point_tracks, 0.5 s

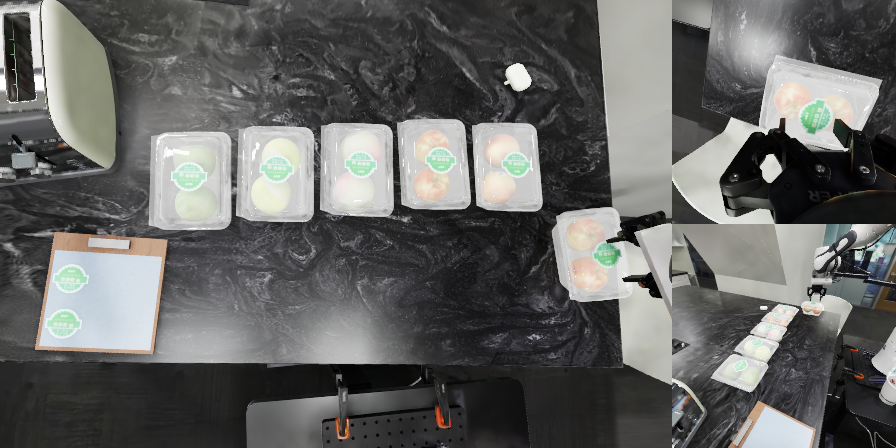R 514 64 648, -7 17 98, -30 -94 15, 68. Camera 700, 11 -13 -99
0: (690.2, 253.0, 0.530)
1: (631.2, 282.9, 0.642)
2: (611.1, 236.2, 0.655)

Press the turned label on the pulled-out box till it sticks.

0: (699.2, 260.5, 0.533)
1: (650.7, 287.8, 0.643)
2: (613.6, 249.8, 0.657)
